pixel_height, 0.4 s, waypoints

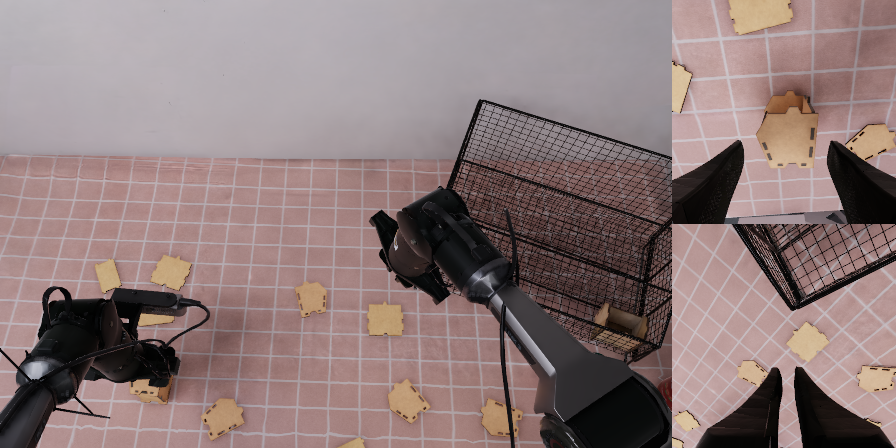R 96 786 344, -9 98 15, 61 17 -77, 11. L -277 859 214, 0 100 -1, 99 0 -11, 67. Camera 939, 0 88 47, 100 -1 0

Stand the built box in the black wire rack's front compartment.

R400270153500500500499 L145370064502500500501
